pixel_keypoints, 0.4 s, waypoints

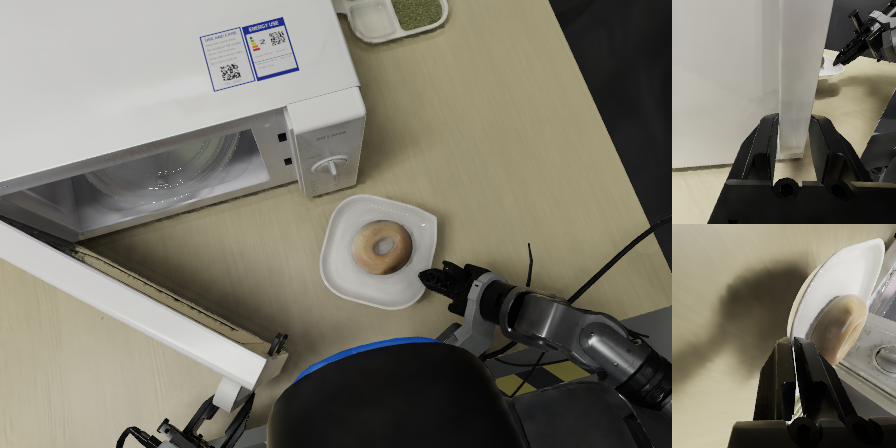R 120 70 641, -59 -17 79, -70 -38 -60, 3. L -113 200 569, 55 -75 36, 83 54 -15, 22. Camera 708, 0 -25 -97

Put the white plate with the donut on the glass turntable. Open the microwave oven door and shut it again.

R660615499585583495577577499 L324891490402781493388766488
